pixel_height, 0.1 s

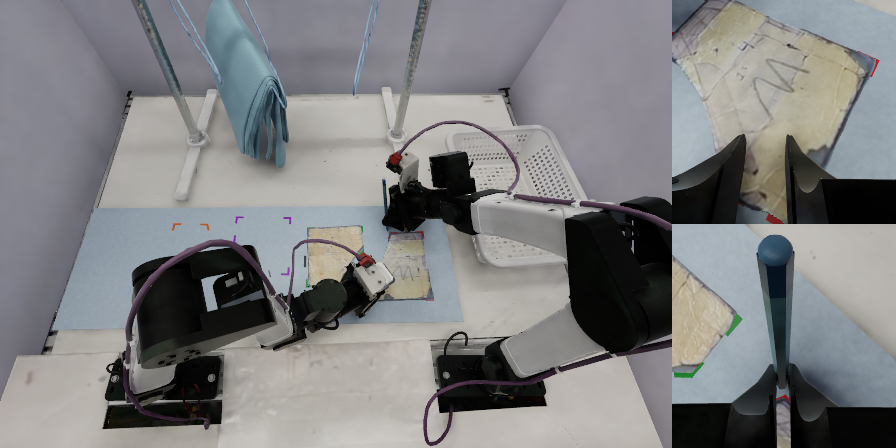R 135 654 340, -63 68 38, 69 25 68, 7. L 114 670 194, 83 26 50, 52 -1 -85, 24. Camera 692, 2 90 44, 100 -3 0

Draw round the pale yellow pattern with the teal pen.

R383239023493489501493 L378282019499500503500
